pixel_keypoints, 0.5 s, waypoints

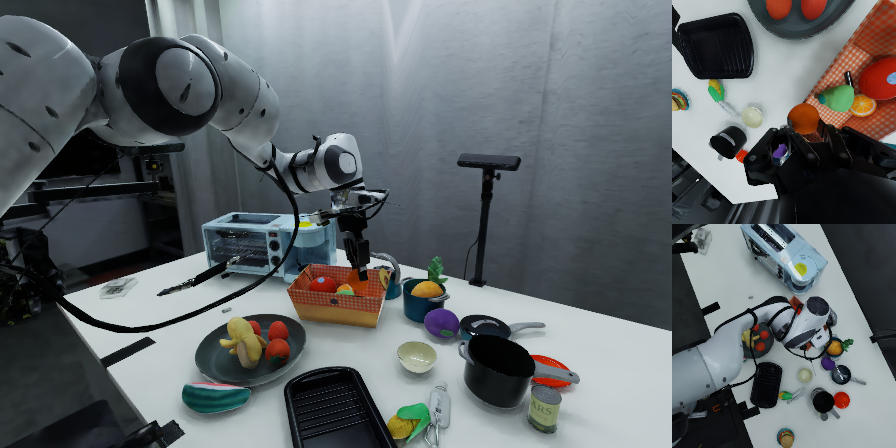R 60 128 828, 15 99 5, -24 -1 97, 46. Camera 499, -5 -96 -27

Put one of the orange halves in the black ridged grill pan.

R504560256515651277512646238
